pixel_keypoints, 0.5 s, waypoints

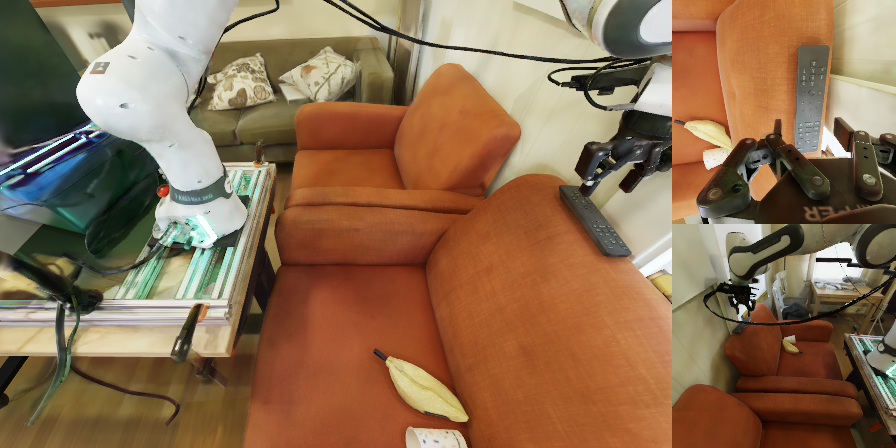R 477 -63 482, 15 66 73, 99 -10 -11, 62. Camera 816, -3 -68 -74

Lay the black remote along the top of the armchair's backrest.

R816350492744449492793441493
